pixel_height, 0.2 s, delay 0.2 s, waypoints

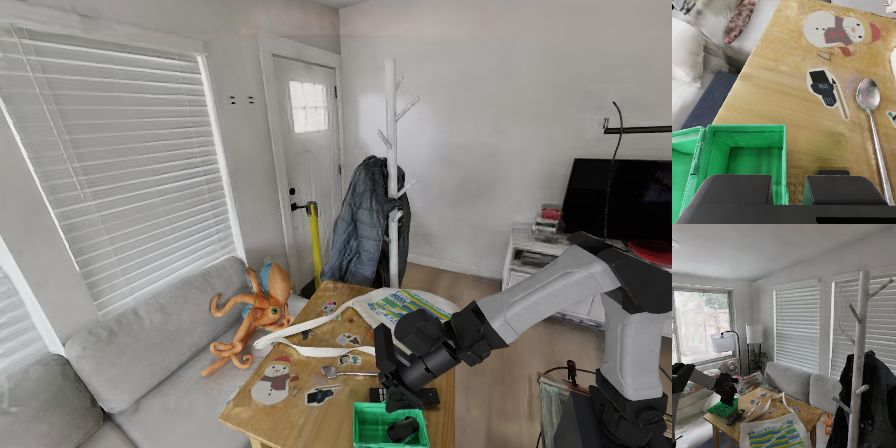R 82 570 388, -70 71 5, 7 0 100, 1. Camera 621, -2 36 93, 100 6 0

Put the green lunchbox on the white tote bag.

R386395090500500508499
